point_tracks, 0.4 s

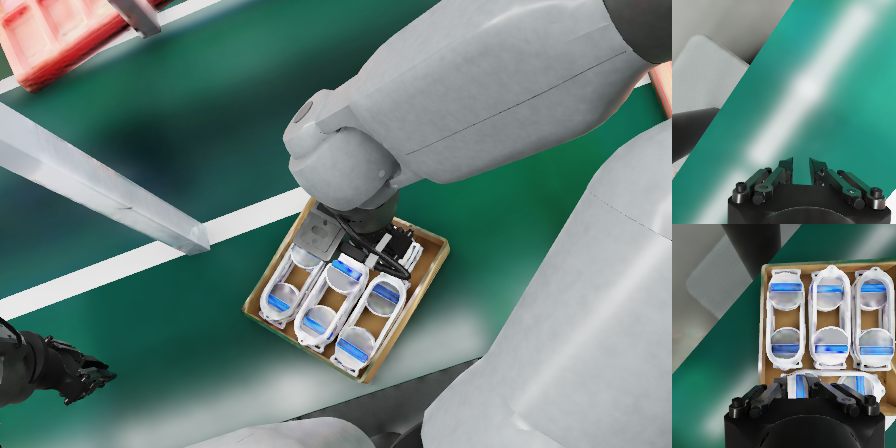R 60 45 767, 18 36 92, -83 -44 34, 20. L -323 209 834, 23 26 94, -76 -55 34, 20. Camera 865, -23 -27 -93
0: (370.4, 225.9, 0.657)
1: (395.7, 265.7, 0.760)
2: (369.5, 251.8, 0.774)
10: (49.3, 369.1, 0.722)
11: (98.4, 363.1, 0.841)
12: (116.3, 381.2, 0.827)

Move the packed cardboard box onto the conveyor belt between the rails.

0: (398.1, 222.8, 0.650)
1: (419.5, 262.8, 0.754)
2: (392.8, 248.3, 0.767)
10: (49.2, 369.3, 0.722)
11: (98.4, 363.2, 0.841)
12: (116.3, 381.2, 0.827)
